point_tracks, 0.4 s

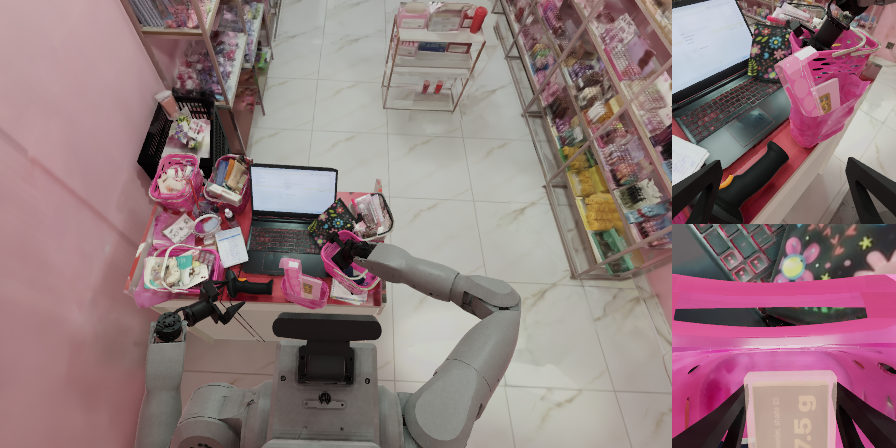R 13 125 1367, -39 12 91, 65 -67 37, 62. L -328 222 1098, 67 -31 67, 65 67 -35, 89. Camera 1318, 2 -48 -88
0: (352.4, 254.1, 1.258)
1: (332.6, 262.5, 1.352)
2: (345.8, 248.2, 1.382)
10: (198.9, 311.1, 1.018)
11: (243.6, 306.0, 1.079)
12: (224.9, 280.8, 1.117)

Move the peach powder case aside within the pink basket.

0: (351.4, 255.5, 1.264)
1: (330.2, 265.0, 1.355)
2: (345.7, 248.1, 1.391)
10: (198.8, 311.1, 1.018)
11: (243.6, 306.0, 1.079)
12: (224.8, 280.7, 1.117)
